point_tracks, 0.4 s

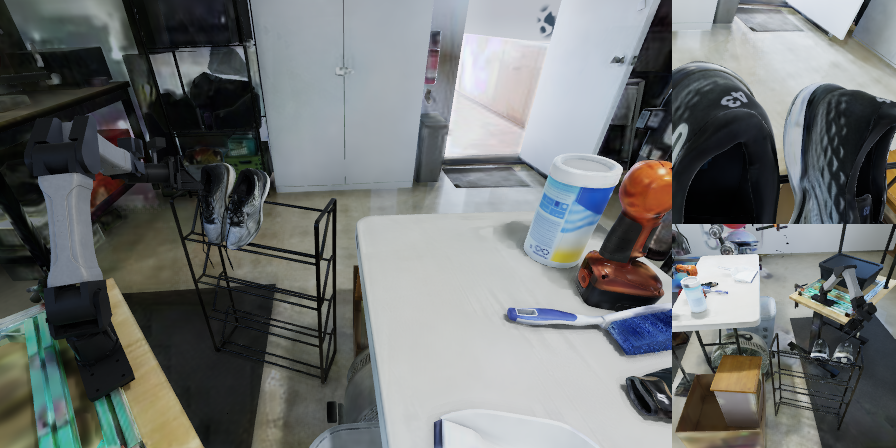R -444 -115 1041, 71 -9 70, 70 2 -71, 37. Camera 448, -2 -85 -53
0: (155.8, 188.6, 0.958)
1: (193.5, 188.4, 1.061)
2: (200.6, 187.4, 1.021)

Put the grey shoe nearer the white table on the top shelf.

0: (134.7, 180.4, 0.889)
1: (175.1, 180.9, 1.006)
2: (186.5, 179.0, 0.939)
